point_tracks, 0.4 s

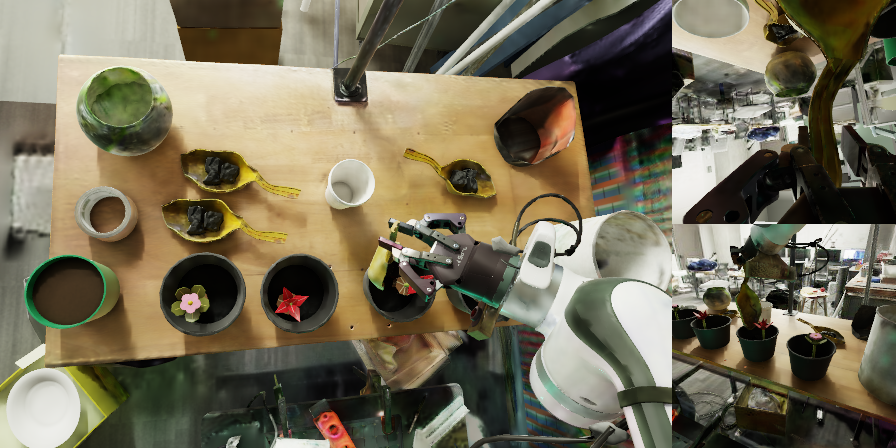R 81 16 594, -86 -36 36, -48 79 -38, 27. Camera 842, 21 -16 -97
0: (473.0, 267.4, 0.552)
1: (398.5, 222.3, 0.603)
2: (384.8, 248.0, 0.586)

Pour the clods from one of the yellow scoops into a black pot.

0: (472.1, 265.5, 0.553)
1: (394.2, 227.8, 0.600)
2: (388.2, 238.9, 0.593)
